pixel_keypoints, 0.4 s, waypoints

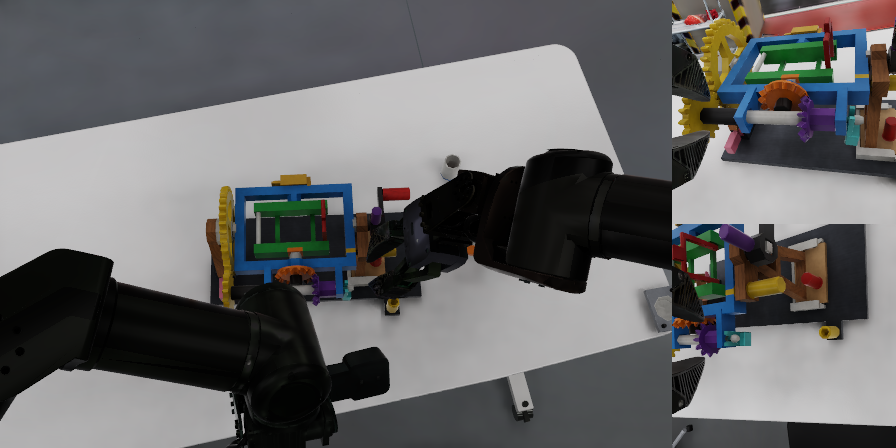R 47 63 920, -49 36 79, 4 92 -39, 32. L -110 119 928, -24 -34 91, 5 93 36, 27. Camera 1099, 0 -37 -93

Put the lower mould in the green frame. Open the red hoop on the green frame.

R689527531637548534642596538 L397619496429600499422546507
